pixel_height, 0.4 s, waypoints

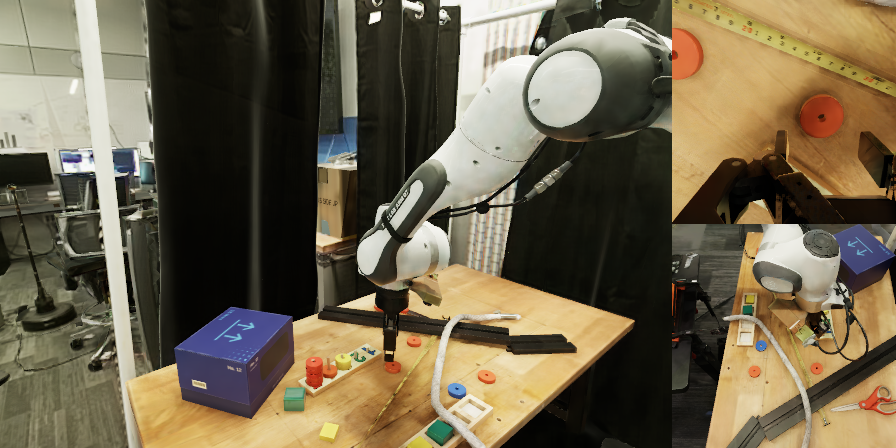R 113 493 756, -1 100 -1, -17 -1 -99, 52. Camera 537, -1 24 97, 100 2 0

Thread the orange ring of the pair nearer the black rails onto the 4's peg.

R393354038501507500501
